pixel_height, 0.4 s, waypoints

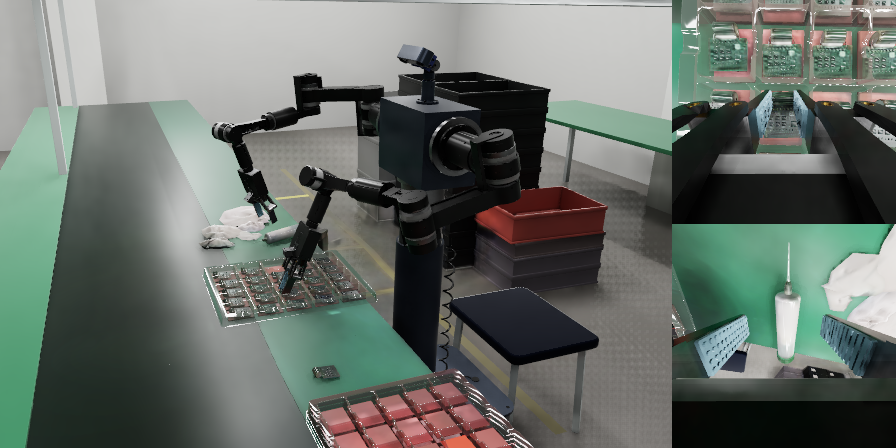R -249 755 2124, 26 94 22, -64 0 77, 78. L -155 828 1703, -39 91 -15, -36 0 93, 26. Camera 859, 0 34 94, 100 0 0

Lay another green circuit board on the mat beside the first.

R267218104500502500502 L285285039500499500493
